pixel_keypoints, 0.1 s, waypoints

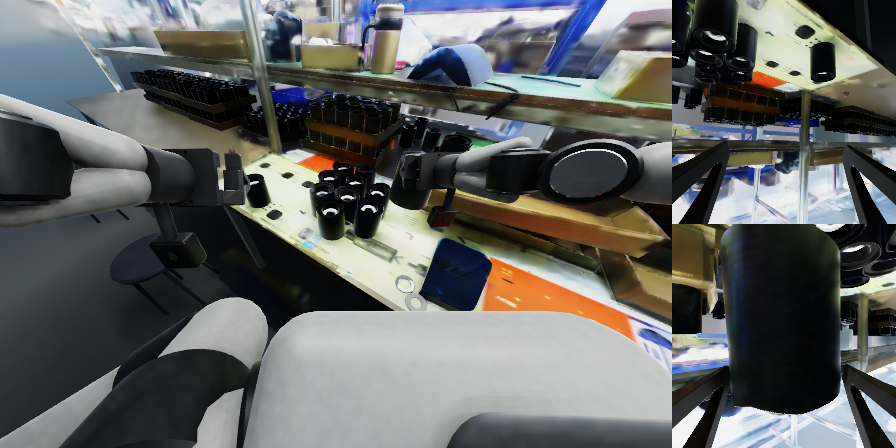R 198 -124 433, -9 -29 95, -100 7 -7, 89. L -193 -65 308, -1 -13 99, -100 2 -1, 89. Base. Camera 537, -1 -69 -72

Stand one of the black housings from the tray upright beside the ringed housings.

R612432509594426502565429511 B499501499
